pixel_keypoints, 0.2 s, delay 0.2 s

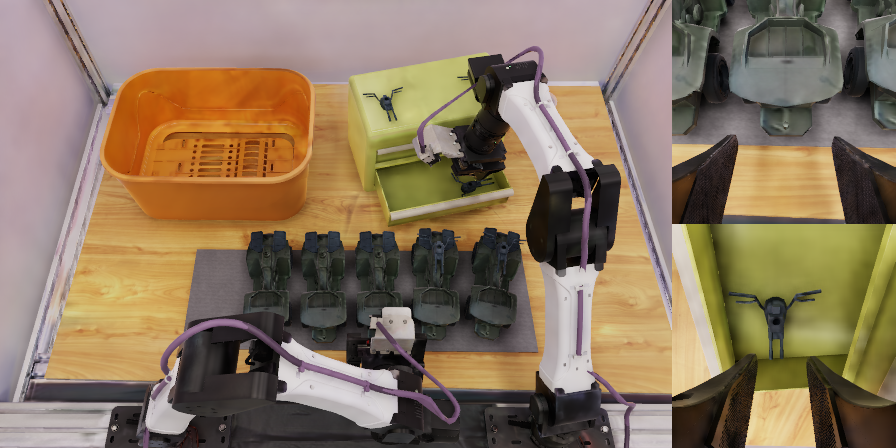R 265 -108 1069, -20 46 87, -23 -88 41, 35. L 75 201 937, 0 -57 82, 100 0 0, 68. Camera 969, -1 -51 -86

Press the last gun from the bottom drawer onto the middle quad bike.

R665365515642439515631399515 L552759517573671515518672515
